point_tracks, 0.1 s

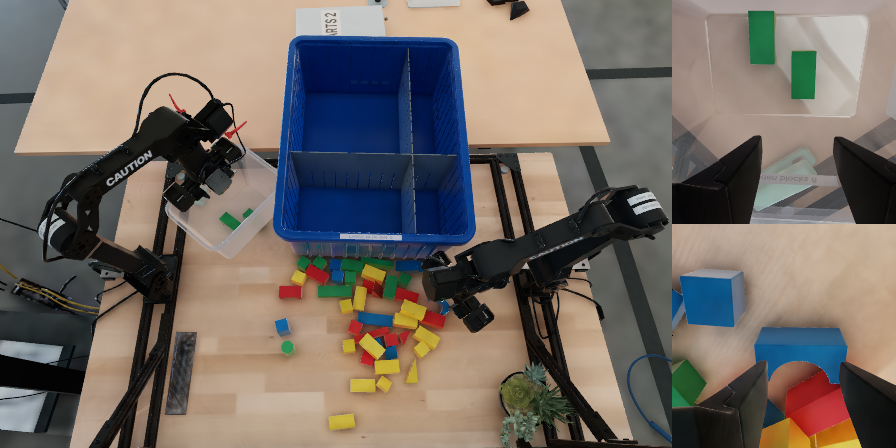R 258 178 1001, -12 43 90, 56 78 -30, 37. L -289 -84 993, 4 39 92, -62 73 -28, 39. Camera 1037, -1 -42 -91
0: (464.8, 284.3, 0.894)
1: (437.6, 289.5, 1.010)
2: (452.8, 309.5, 0.993)
10: (195.2, 161.5, 0.882)
11: (203.9, 197.2, 0.984)
12: (221.6, 179.5, 1.001)

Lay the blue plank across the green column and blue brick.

0: (464.7, 284.5, 0.893)
1: (437.5, 289.6, 1.010)
2: (452.7, 309.6, 0.993)
10: (200.6, 170.9, 0.862)
11: (209.6, 206.6, 0.964)
12: (226.9, 187.9, 0.981)
